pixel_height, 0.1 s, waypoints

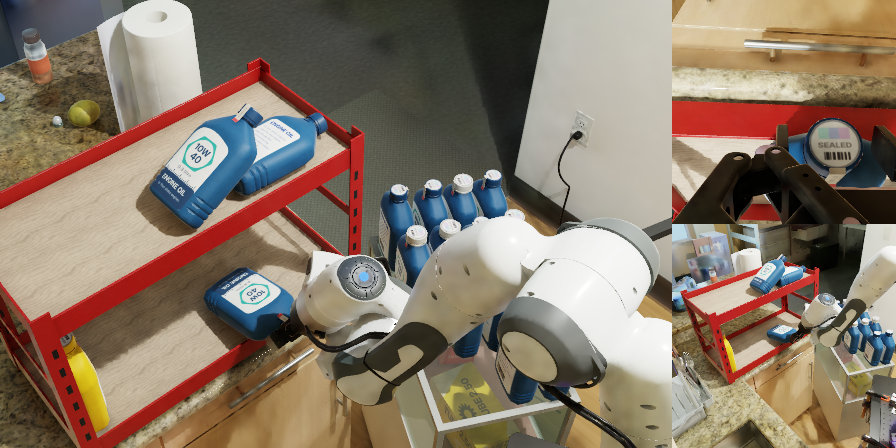R -82 1223 923, -35 86 37, -73 0 -69, 63. Camera 1315, 0 72 70, 100 0 0

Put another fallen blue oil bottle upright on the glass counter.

R290330094500500500446
